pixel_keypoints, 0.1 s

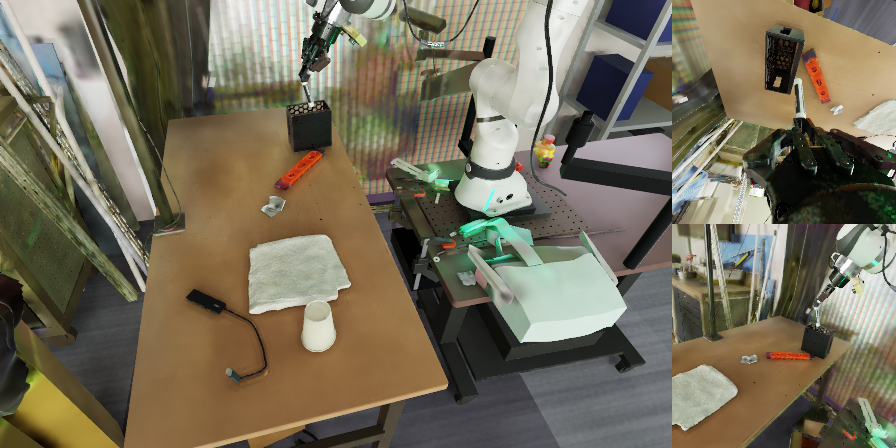R -92 -433 1182, -47 72 50, 47 69 -55, 17. Camera 764, 0 -73 -69

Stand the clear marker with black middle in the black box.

R480212516460267508461271515
